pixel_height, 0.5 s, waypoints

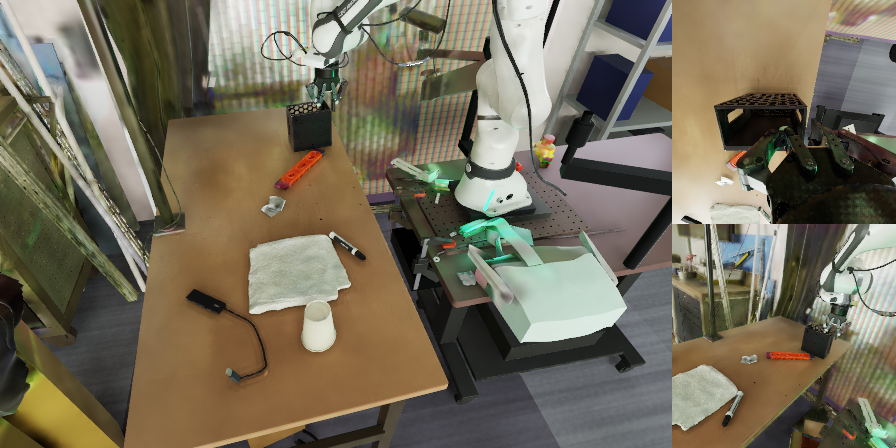R -29 644 1243, -1 100 0, 95 1 33, 38. Camera 764, 0 69 73, 100 0 0

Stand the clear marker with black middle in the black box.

R328099159501499500499
